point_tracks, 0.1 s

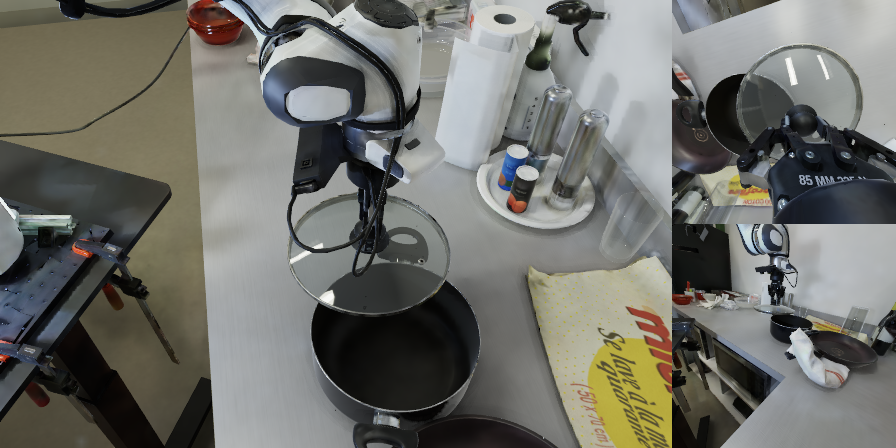R 49 13 833, -2 69 72, 4 -72 69, 48. Camera 813, 0 -67 -75
0: (374.7, 170.8, 0.747)
1: (369.3, 250.0, 0.809)
2: (369.3, 216.3, 0.857)

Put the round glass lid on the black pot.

0: (392.9, 184.9, 0.719)
1: (386.9, 252.5, 0.799)
2: (386.2, 237.1, 0.818)
